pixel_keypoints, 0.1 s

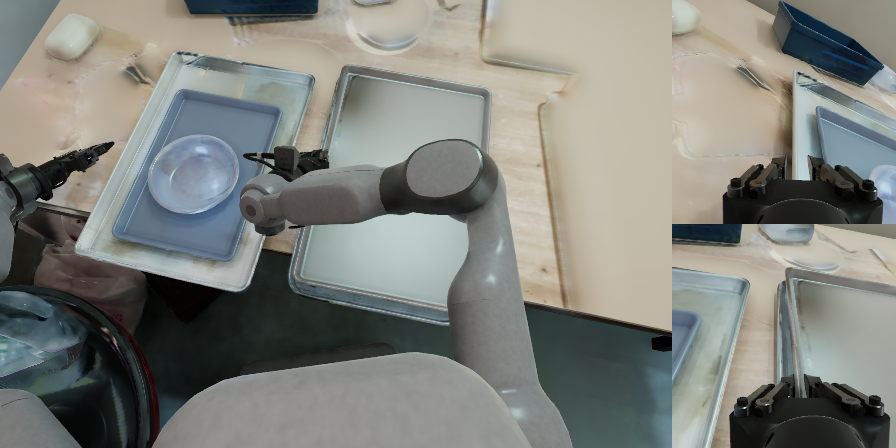R -29 -175 1024, 30 -44 85, 95 13 -27, 14. L -547 -189 1013, 43 -55 72, 86 0 -51, 26. Camera 926, 0 -39 -92

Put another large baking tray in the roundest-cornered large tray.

R468419507480394504488394509 L229417500277381502268384498
